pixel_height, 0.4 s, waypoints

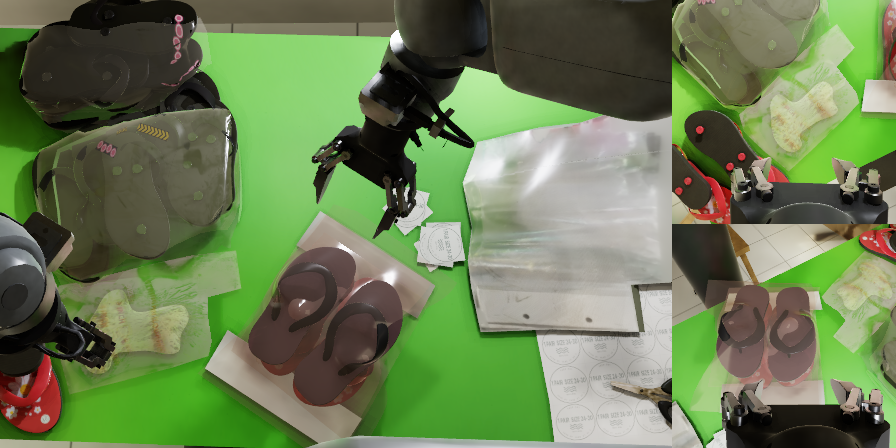R 14 930 241, -27 87 -42, -84 0 54, 78. L -287 921 99, -2 100 -3, 87 0 -50, 71. Camera 1086, 0 97 24, 100 0 0

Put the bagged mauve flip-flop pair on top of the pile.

R355206158500501500501 L079337165500500500501
